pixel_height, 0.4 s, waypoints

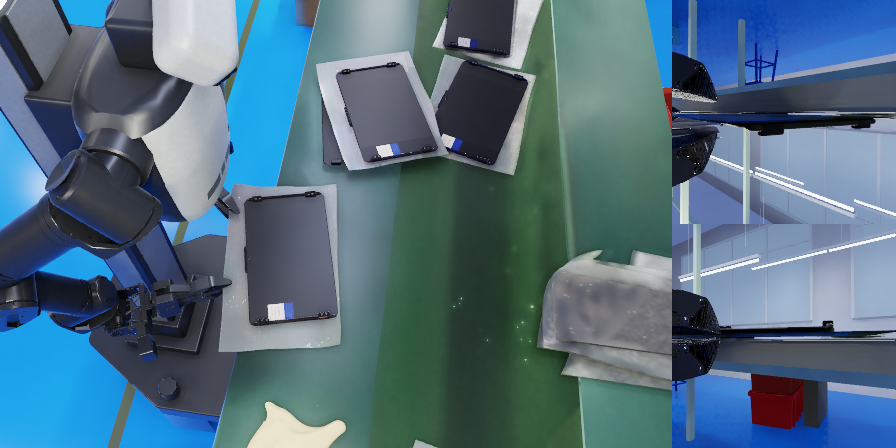R -251 1239 607, 96 0 28, 0 100 0, 3. L -245 1238 797, 69 0 -72, 0 -100 0, 28. Camera 1242, 0 85 53, 100 0 0

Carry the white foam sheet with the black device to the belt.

R225282004500504500497 L238216004500489501502
